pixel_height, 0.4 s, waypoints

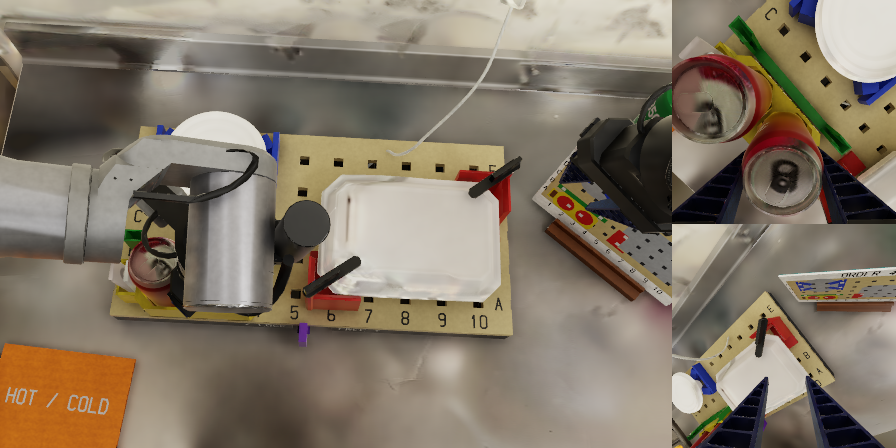R 281 616 262, -9 94 33, 73 29 -62, 39. L -108 730 202, -19 96 18, 68 0 73, 65. Camera 857, 3 94 34, 100 -3 0

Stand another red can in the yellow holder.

R581191241500499500501 L222272127500500500515
